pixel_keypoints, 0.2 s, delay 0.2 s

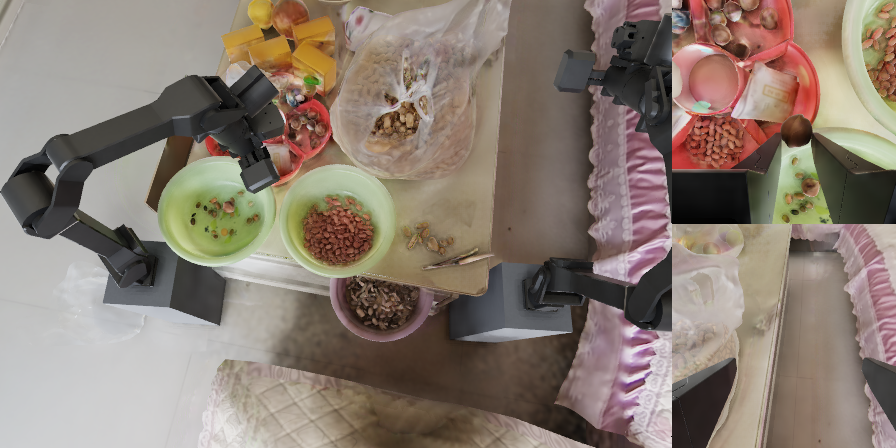R 454 -276 764, 5 -56 83, 100 8 0, 86. L -154 -137 875, 19 15 97, 43 88 -22, 19. Camera 1386, 1 -30 -95

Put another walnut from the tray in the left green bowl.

R796293500730259500791266500 L390428561409468554410445552
